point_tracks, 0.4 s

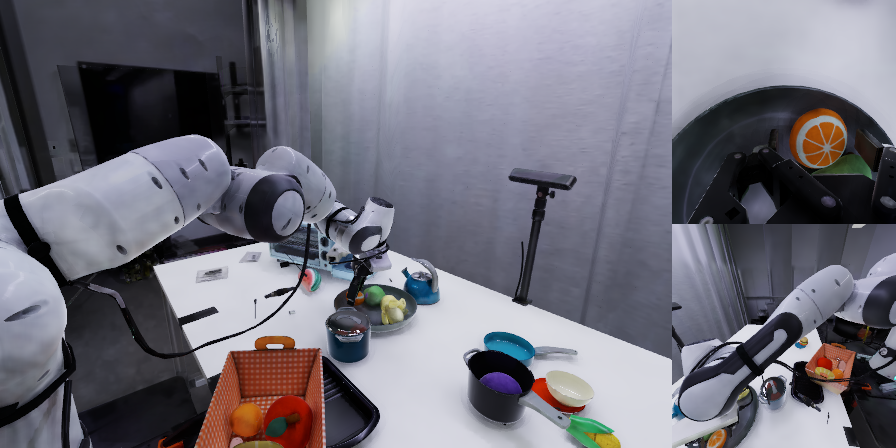R 60 230 1083, -18 84 50, 37 -42 83, 78. Camera 552, -3 -96 -27
0: (363.1, 266.9, 1.022)
1: (349.7, 305.8, 1.042)
2: (359.5, 287.5, 1.123)

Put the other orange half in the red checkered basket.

0: (363.2, 266.5, 1.028)
1: (353.1, 301.4, 1.065)
2: (359.1, 290.8, 1.112)
